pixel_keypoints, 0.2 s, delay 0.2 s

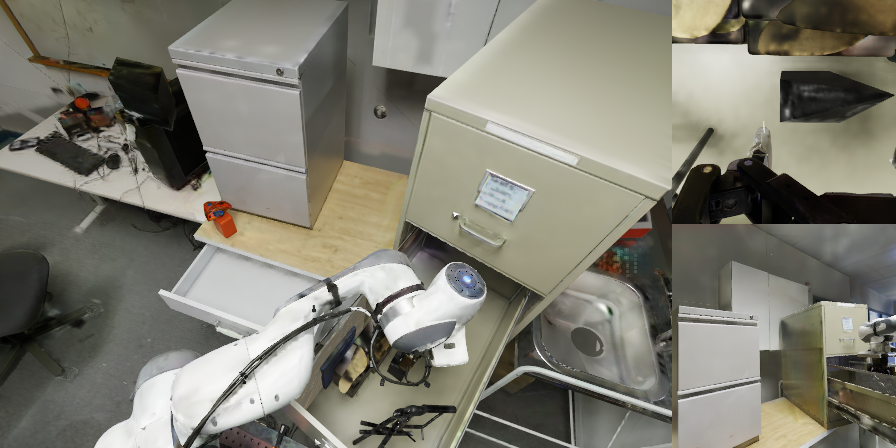R 190 296 821, -4 61 79, 62 -60 50, 82. Camera 1110, 0 -63 -77

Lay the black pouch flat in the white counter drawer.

R584673555563720554583675545
